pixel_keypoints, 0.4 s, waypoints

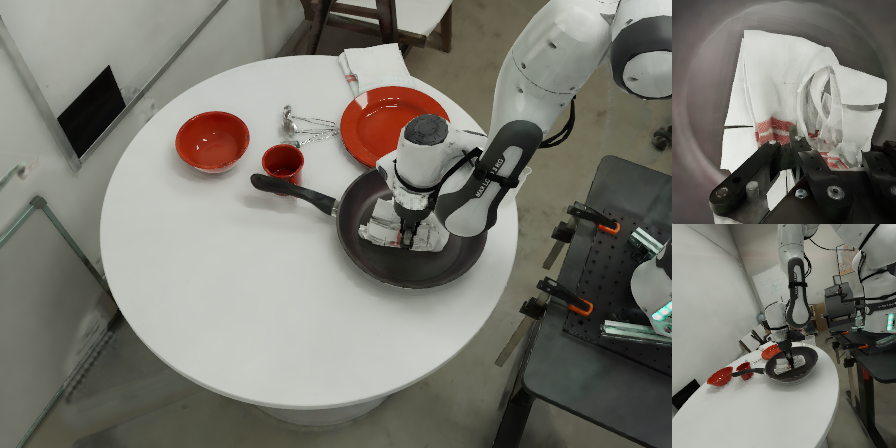R 146 29 1347, 0 54 84, -19 83 -53, 33. Camera 1192, 0 -54 -84

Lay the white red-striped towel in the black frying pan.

R577468494574485505567551483
